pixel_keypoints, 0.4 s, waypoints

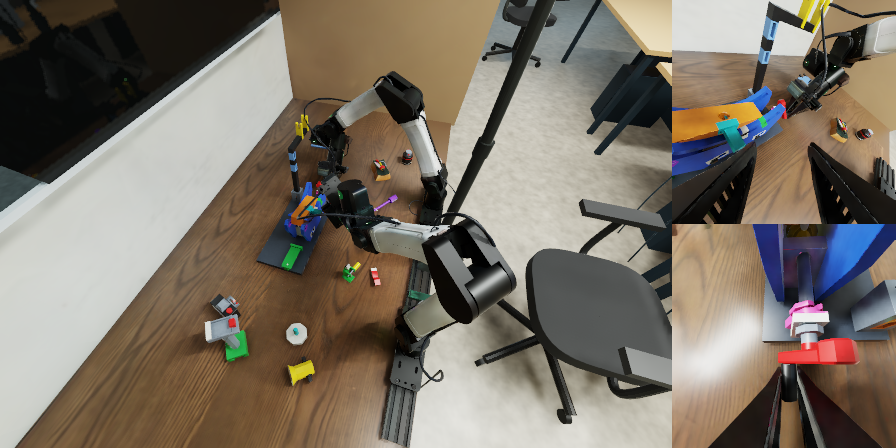R -24 -130 1057, -20 95 23, -95 -24 19, 15. L -1 -75 839, -30 -42 86, 80 -60 -1, 52. Camera 782, 0 -62 -79

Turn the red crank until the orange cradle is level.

R501389478497441478491439476 L514485500511450500489474500
